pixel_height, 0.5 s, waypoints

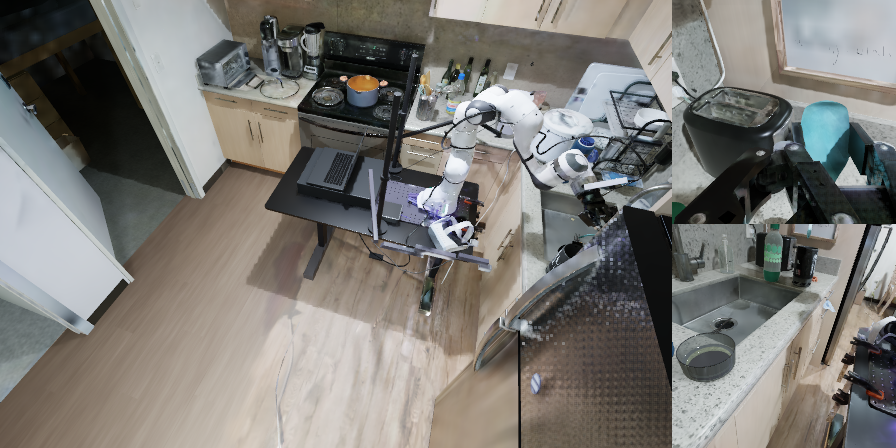R 1021 975 768, 17 31 -94, -98 11 -14, 38. Camera 1326, 0 77 64, 100 0 0

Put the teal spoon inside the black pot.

R601249270486480509462
